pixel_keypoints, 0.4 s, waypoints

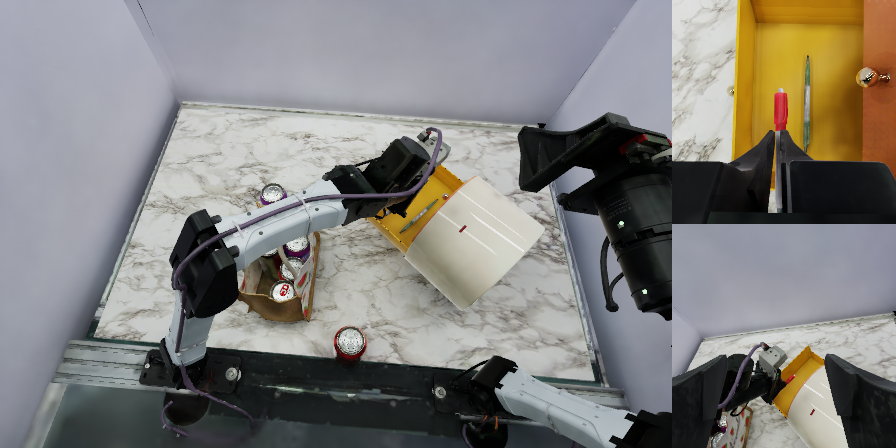R 259 -93 413, -2 -89 46, 96 12 27, 90. L 149 -61 790, 54 -20 82, 70 64 -31, 6. Camera 855, 2 -48 -88

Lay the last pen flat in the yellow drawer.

R769520500690362499767388499 L566459542594442528587435525
